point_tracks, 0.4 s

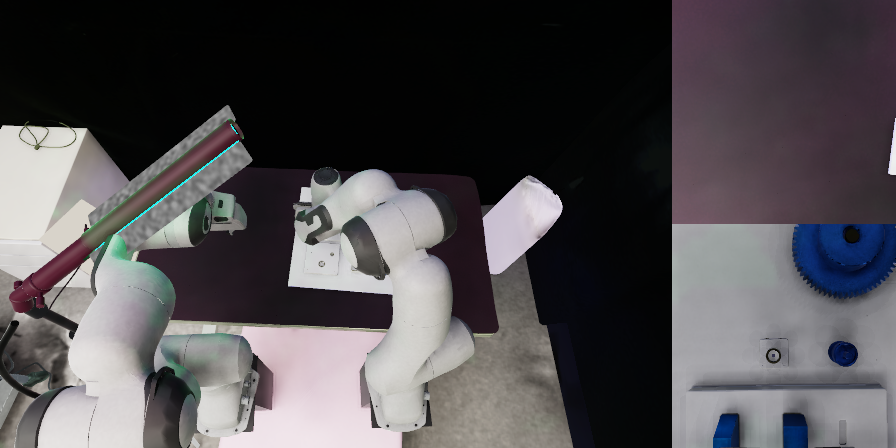R -33 0 1316, -2 46 89, 100 8 -2, 20. L -329 20 1038, -1 47 88, 100 -3 2, 78. Camera 1236, 2 -46 -89
0: (326.1, 206.0, 1.209)
1: (320.2, 223.4, 1.316)
2: (332.1, 224.4, 1.315)
10: (198.2, 209.1, 0.932)
11: (230.6, 231.1, 1.039)
12: (193.5, 232.2, 1.037)

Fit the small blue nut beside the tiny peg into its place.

0: (336.6, 205.4, 1.207)
1: (329.1, 222.9, 1.314)
2: (342.5, 224.0, 1.313)
